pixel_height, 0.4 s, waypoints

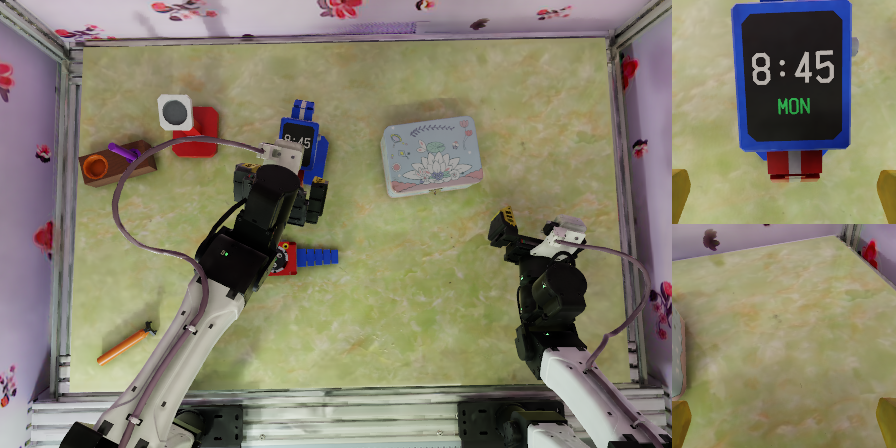R 364 777 83, 19 41 89, 97 4 -22, 93. L -84 715 148, 13 75 65, 98 2 -21, 93. Camera 862, 0 100 9, 100 0 0

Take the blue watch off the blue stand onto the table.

R535217085 L294162156509499496501
